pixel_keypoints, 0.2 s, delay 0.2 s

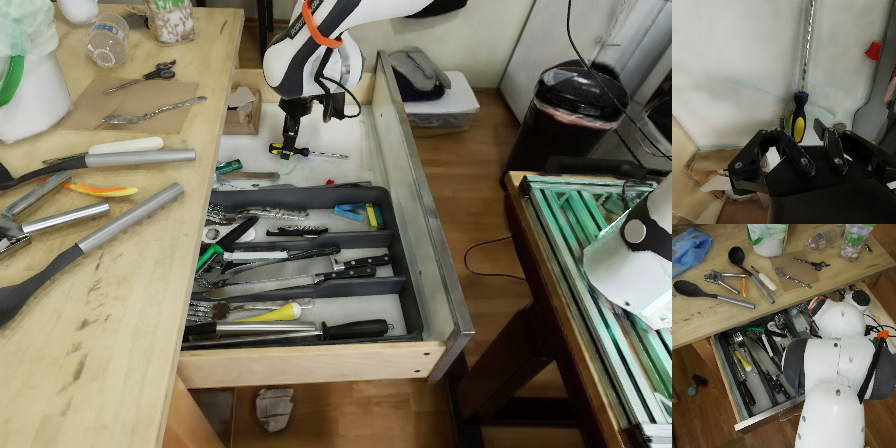R -119 -182 965, -26 63 73, 0 76 -65, 52. Camera 666, 6 -65 -76

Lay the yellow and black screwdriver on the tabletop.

R458331512449385498449398525
